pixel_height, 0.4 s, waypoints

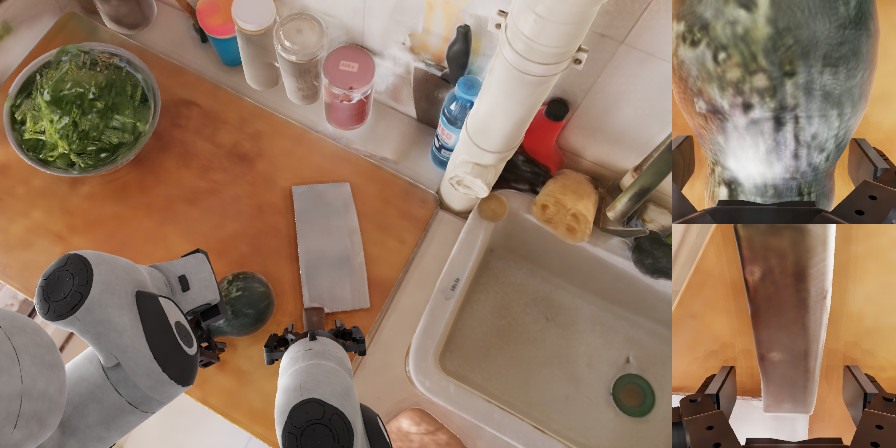R -31 897 163, -4 88 47, -100 0 -9, 60. L -187 890 180, 24 97 10, 37 0 -93, 85. Camera 940, 0 94 35, 100 0 0

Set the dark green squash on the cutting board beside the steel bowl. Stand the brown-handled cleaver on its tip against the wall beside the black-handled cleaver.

R315332043499499500456 L209319050499499500455
